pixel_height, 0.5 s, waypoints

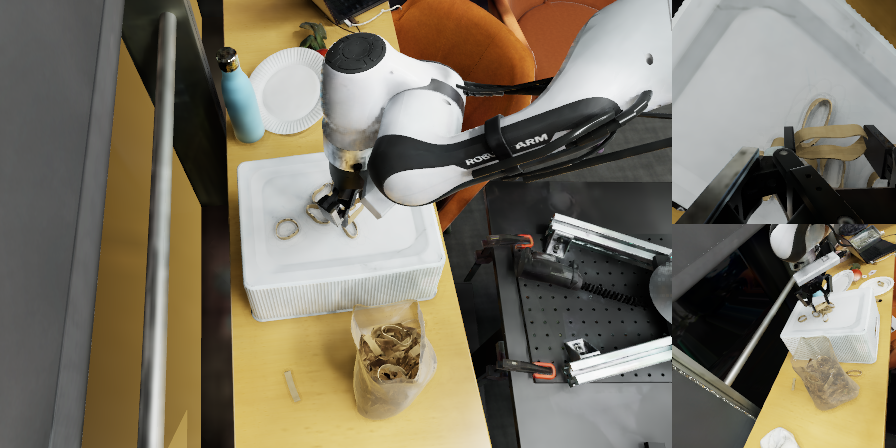R 32 780 422, 2 100 -6, -67 -3 -75, 54. Camera 1009, 0 89 45, 100 0 0

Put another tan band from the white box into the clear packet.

R387306276469443478460
